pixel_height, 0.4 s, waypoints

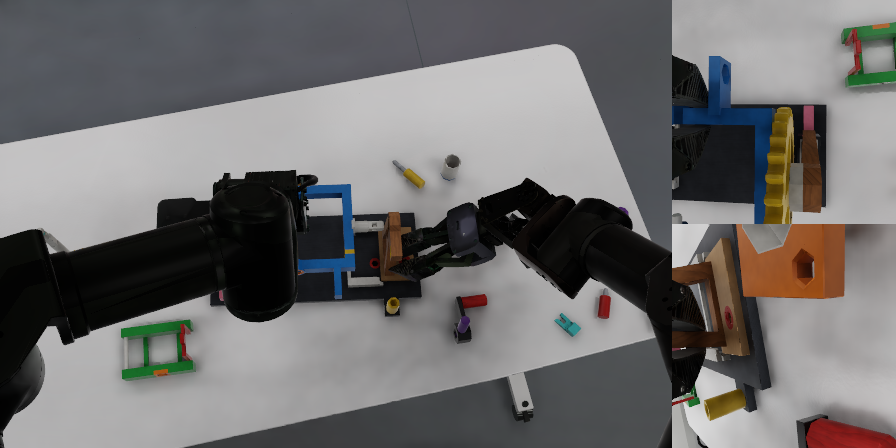R 93 1054 346, -79 60 -14, 4 -18 -98, 14. L -83 947 307, 0 100 0, -4 0 100, 14. Camera 1099, 0 93 37, 100 0 0

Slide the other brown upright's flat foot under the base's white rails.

R390264045500500500486 L278266153500500500486
